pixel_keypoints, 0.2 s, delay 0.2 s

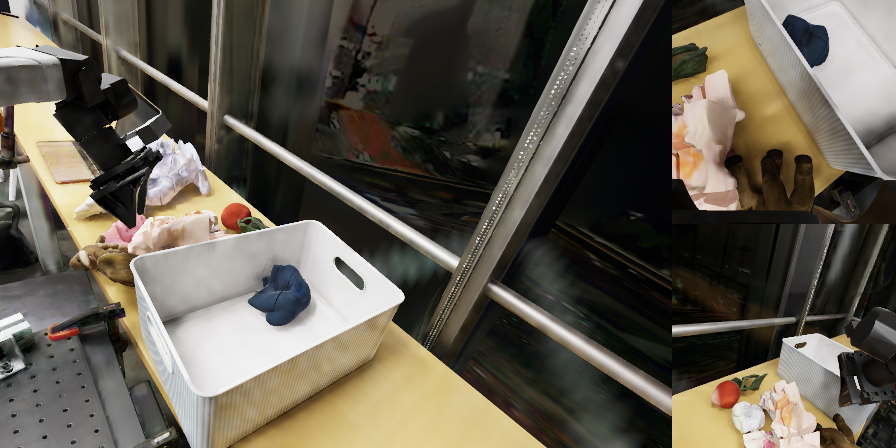R -368 -16 645, 42 76 50, 19 46 -87, 52. Camera 560, 22 -84 -49

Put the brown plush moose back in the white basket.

R245400495303474489292497494
